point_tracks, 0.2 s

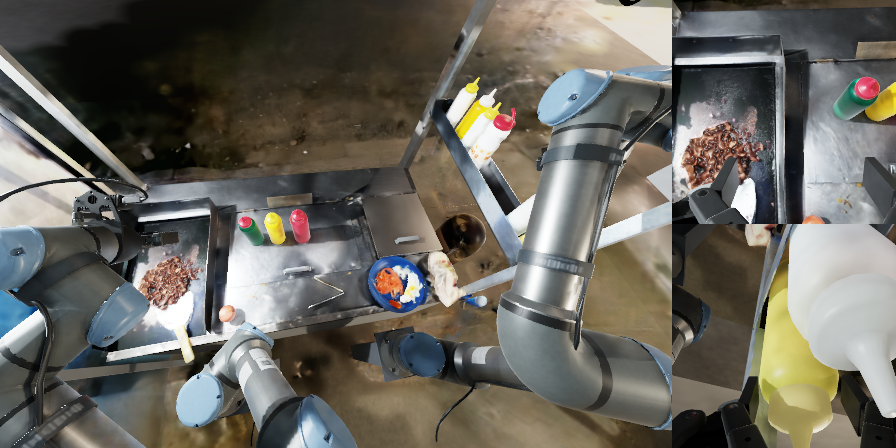R 568 -2 571, 18 79 59, 85 -43 31, 61. L -451 36 580, -16 -2 99, 98 -9 15, 88. Camera 982, 8 -47 -88
0: (588.6, 179.2, 0.500)
1: (557.4, 230.4, 0.558)
2: (575.0, 216.3, 0.583)
10: (119.2, 243.5, 0.462)
11: (179.4, 236.3, 0.588)
12: (132.0, 240.7, 0.572)

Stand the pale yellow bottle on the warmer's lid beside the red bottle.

0: (588.6, 179.3, 0.501)
1: (557.1, 230.6, 0.558)
2: (575.2, 216.2, 0.584)
